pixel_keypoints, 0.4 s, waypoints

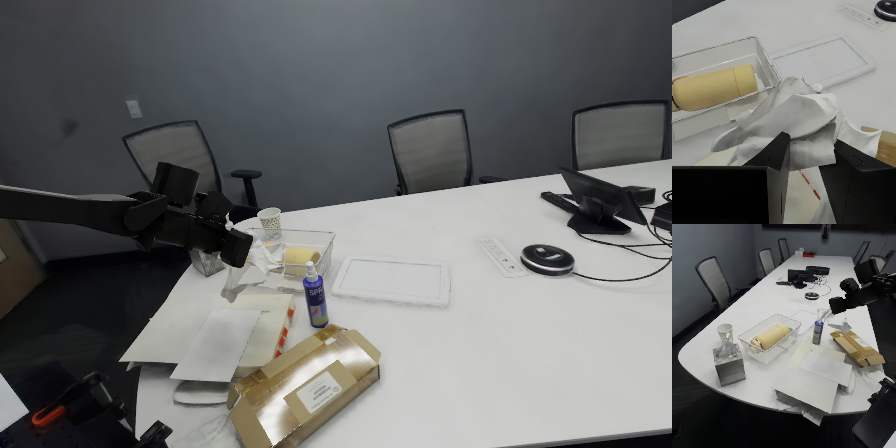R -192 46 705, 56 24 79, 76 23 -61, 13. Camera 639, -10 -88 -46

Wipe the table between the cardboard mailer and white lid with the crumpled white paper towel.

R340539325401551342409559341
